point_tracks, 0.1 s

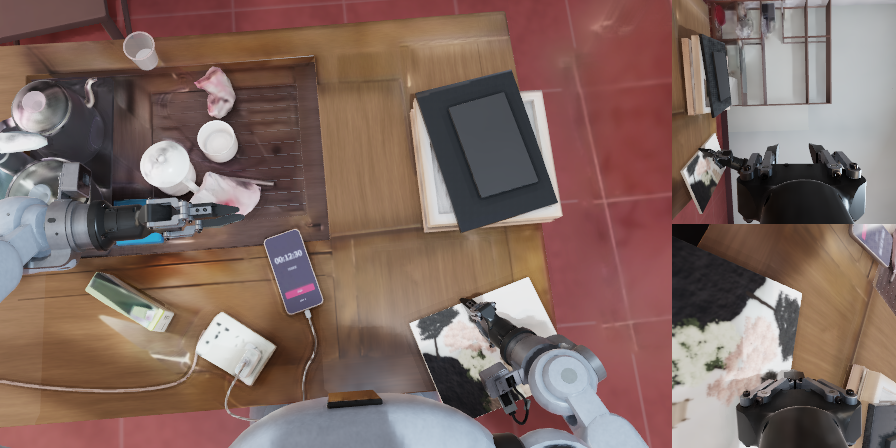R 246 149 1121, -32 -31 90, -44 -79 -42, 0. L -143 -14 801, 100 -8 1, -1 -21 -98, 43. Camera 1139, 0 -22 -98
0: (498.0, 329.6, 1.013)
1: (464.6, 304.3, 1.125)
2: (461.1, 296.7, 1.116)
10: (146.9, 221.2, 0.800)
11: (229.1, 208.4, 0.770)
12: (237.3, 219.0, 0.832)

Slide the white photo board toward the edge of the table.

0: (499.5, 332.6, 1.015)
1: (466.3, 307.6, 1.127)
2: (462.7, 300.0, 1.119)
10: (147.0, 221.1, 0.800)
11: (229.2, 208.3, 0.770)
12: (237.4, 219.0, 0.832)
